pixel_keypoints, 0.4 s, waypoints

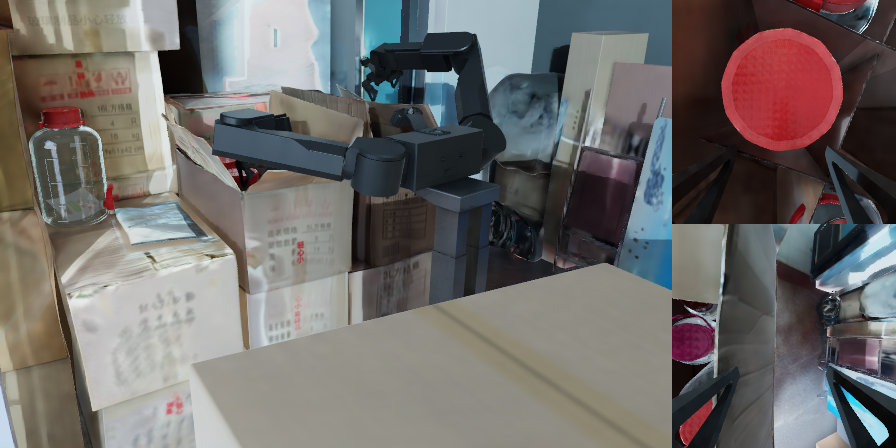R 172 -483 2167, 9 59 80, 76 -57 33, 99. L -247 -137 1825, -29 79 54, 62 -28 73, 100. Camera 1343, 0 -94 -34

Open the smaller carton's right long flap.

R563255514548305511574284514 L429384500435427502405440498
